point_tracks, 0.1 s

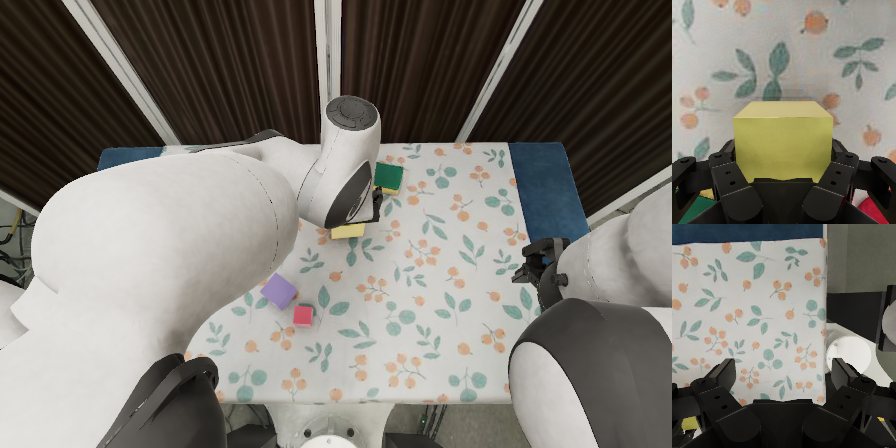R 239 115 454, 3 40 92, -3 92 -40, 85. L 22 -19 779, 0 39 92, -100 9 -4, 67. Camera 773, -2 -39 -92
0: (584.3, 294.2, 0.345)
1: (520.1, 274.9, 0.475)
2: (534.9, 360.4, 0.433)
10: (347.7, 187.9, 0.668)
11: (326.0, 216.7, 0.777)
12: (366.3, 213.1, 0.780)

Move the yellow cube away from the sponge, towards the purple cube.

10: (331.9, 195.8, 0.655)
11: (322.1, 222.3, 0.766)
12: (344.2, 221.8, 0.766)
